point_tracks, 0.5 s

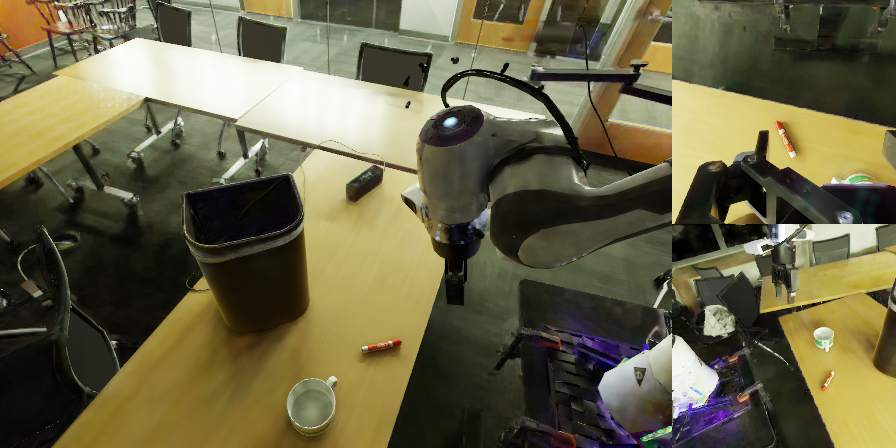R 220 99 670, 27 61 74, -22 79 -57, 88. Camera 1038, -1 -71 -71
0: (455.4, 240.7, 0.581)
1: (458.7, 254.1, 0.701)
2: (456.7, 306.6, 0.639)

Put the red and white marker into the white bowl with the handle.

0: (393.4, 270.8, 0.722)
1: (400.7, 278.2, 0.845)
2: (405.2, 322.9, 0.776)
